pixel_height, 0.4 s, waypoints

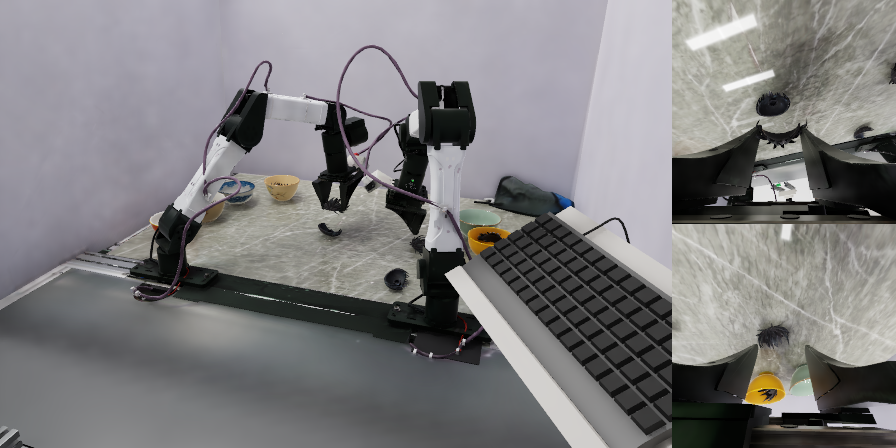R 196 516 1218, -19 97 16, 13 -14 98, 77. L -2 505 1299, 14 99 1, 82 -11 -56, 62. Camera 592, 0 40 92, 100 0 0

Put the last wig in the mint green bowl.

R422224069490471480501 L330208078496490517493
